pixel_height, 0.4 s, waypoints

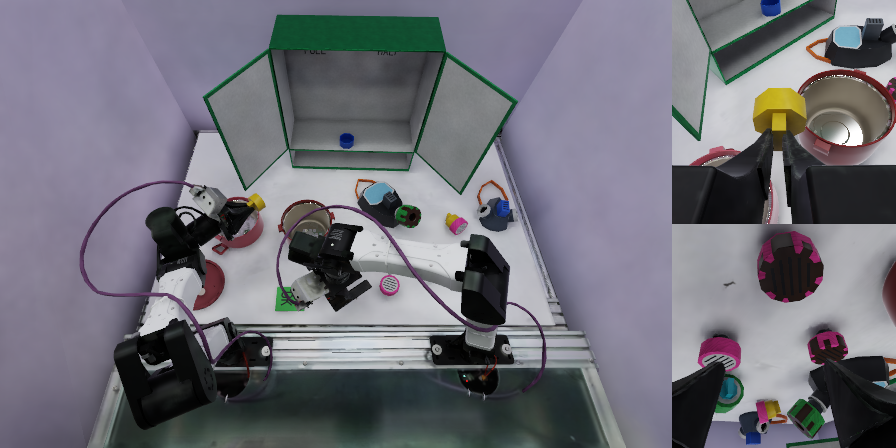R 30 745 276, 1 99 11, -56 -9 83, 81. L -225 653 415, 69 6 72, 71 7 -70, 9. Camera 850, 0 87 49, 100 0 0

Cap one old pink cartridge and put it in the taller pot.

R332276095488545507501 L244203207504497501491
